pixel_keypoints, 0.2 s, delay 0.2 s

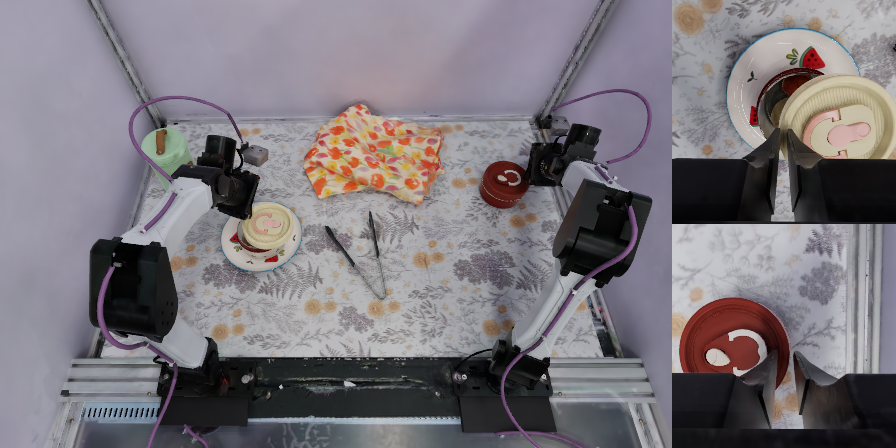R 498 -125 1069, 0 -26 97, 100 1 0, 19. L -206 -29 974, 23 5 97, 91 33 -23, 8. Camera 937, -2 -52 -86

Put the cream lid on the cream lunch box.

R725419467692409470708409470 L375471523406479520399475519
